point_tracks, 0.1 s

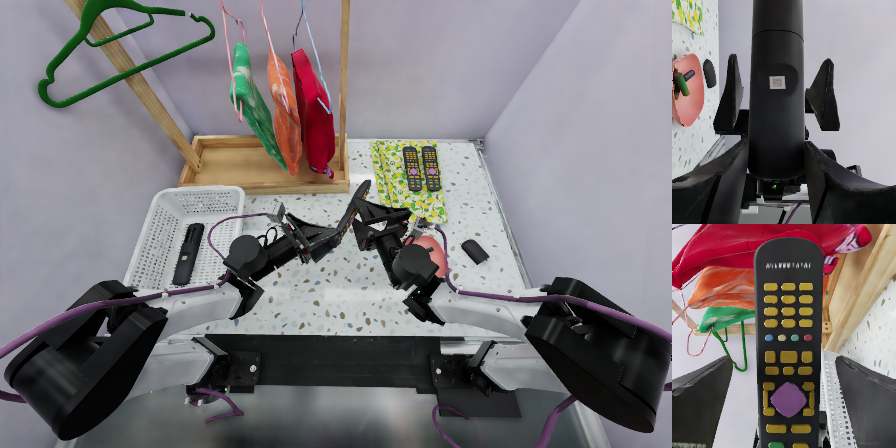R 54 -29 589, -29 -83 47, -2 49 87, 83. L -7 27 562, 82 -51 27, -4 -52 -85, 47. Camera 703, 0 -47 -88
0: (377.1, 256.9, 0.533)
1: (360.9, 199.7, 0.544)
2: (356.6, 222.7, 0.634)
10: (287.4, 264.8, 0.529)
11: (332.2, 228.5, 0.534)
12: (333.6, 242.4, 0.591)

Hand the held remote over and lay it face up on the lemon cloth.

0: (378.3, 256.2, 0.537)
1: (361.4, 199.6, 0.549)
2: (357.4, 223.1, 0.639)
10: (287.4, 264.8, 0.529)
11: (332.7, 233.6, 0.554)
12: (333.1, 237.8, 0.571)
